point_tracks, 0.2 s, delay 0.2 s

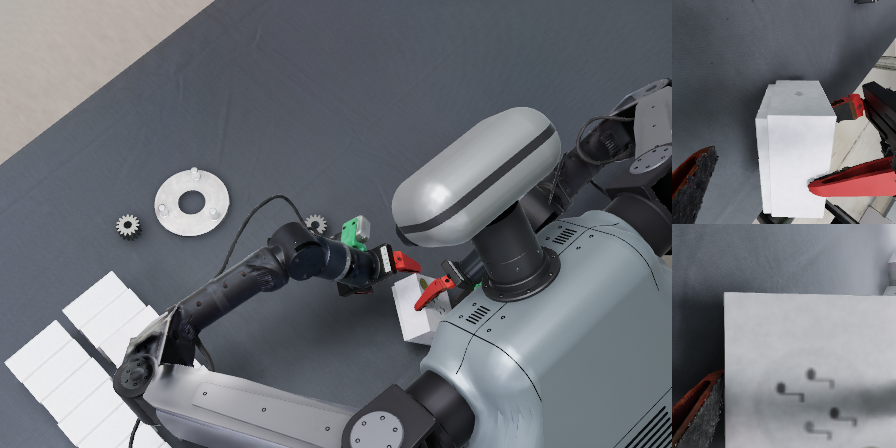R 167 143 1401, -63 70 34, -63 -21 -75, 88. L 92 92 1365, 64 22 74, 75 -40 -53, 91. Camera 1390, 0 -43 -90
0: (485.7, 260.6, 1.360)
1: (452.8, 313.5, 1.441)
2: (418.1, 304.9, 1.361)
10: (346.1, 267.2, 1.277)
11: (419.7, 268.0, 1.336)
12: (366.0, 292.7, 1.395)

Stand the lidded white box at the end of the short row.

0: (485.7, 260.6, 1.360)
1: (446.3, 312.0, 1.425)
2: (425.1, 306.7, 1.376)
10: (359.9, 271.9, 1.305)
11: (431.3, 271.9, 1.364)
12: (378.3, 296.3, 1.423)
